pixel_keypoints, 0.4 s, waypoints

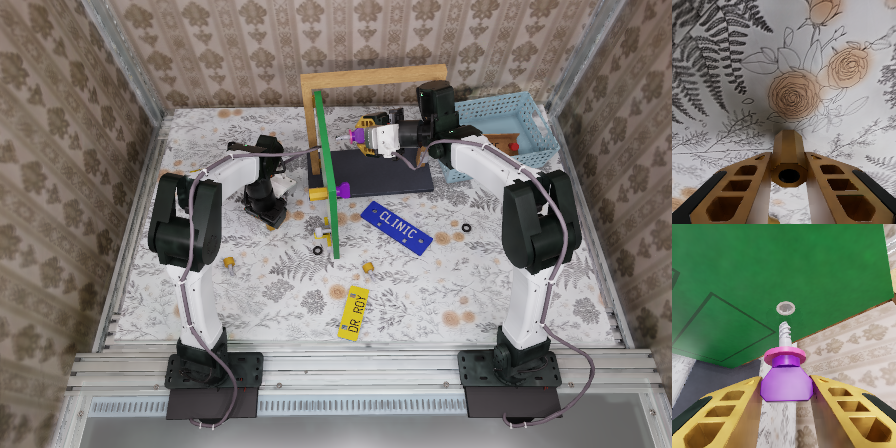R 57 -195 947, -89 -7 45, -10 -93 -35, 33. L -165 -8 1069, 3 49 87, 85 44 -28, 23. Camera 950, -3 -49 -87

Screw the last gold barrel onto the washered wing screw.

R578367500526374494526360506 L422440458441488460434484455
